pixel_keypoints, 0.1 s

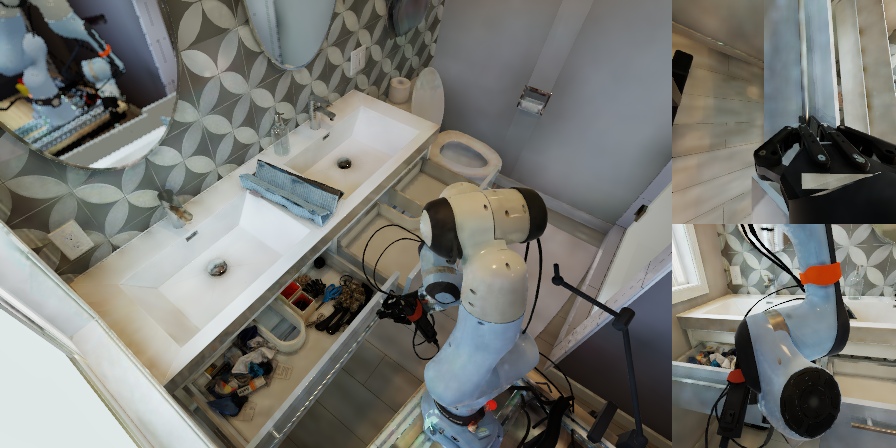R 151 298 1257, -73 39 56, -58 -79 -20, 13. Camera 1043, 0 -65 -76

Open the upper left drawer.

R584628487556646488552639490
